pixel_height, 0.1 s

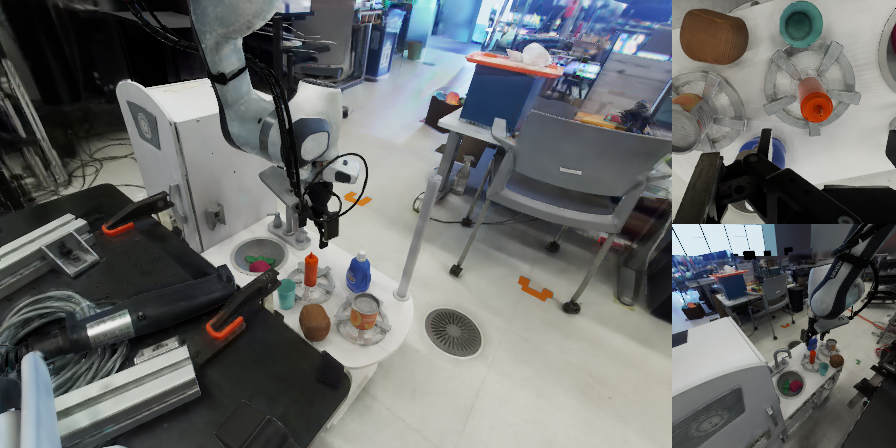R -11 495 592, 0 100 -1, -60 1 80, 87. Camera 668, 5 61 79, 100 -9 0

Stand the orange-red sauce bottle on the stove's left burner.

R313237170500500500499
